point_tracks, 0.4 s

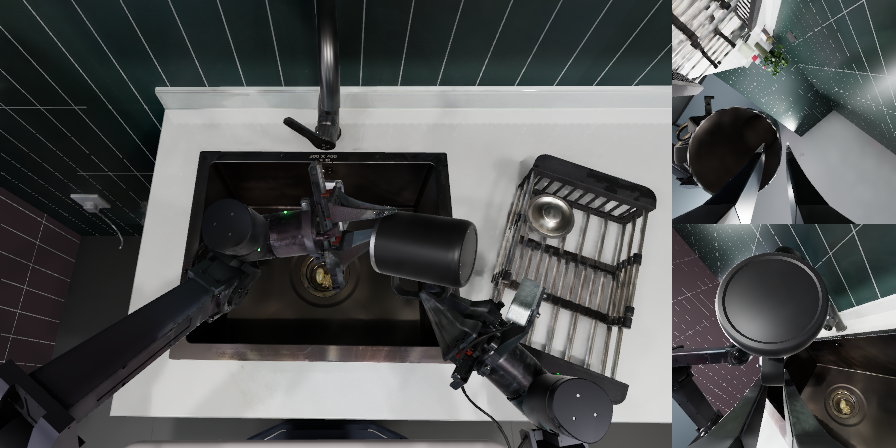R 124 93 553, -71 -68 19, 53 -33 78, 18. L 63 -3 538, 98 -13 -14, -18 -91 -38, 25. Camera 758, -1 -37 -93
0: (505.5, 365.4, 0.530)
1: (427.0, 303.1, 0.538)
2: (437.4, 289.4, 0.568)
10: (293.9, 233.8, 0.555)
11: (384.3, 204.8, 0.530)
12: (389.0, 237.8, 0.547)

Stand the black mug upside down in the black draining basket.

0: (504.6, 366.7, 0.529)
1: (426.4, 303.6, 0.543)
2: (431.6, 296.0, 0.559)
10: (294.2, 234.0, 0.558)
11: (383.8, 203.5, 0.534)
12: (388.9, 238.4, 0.552)
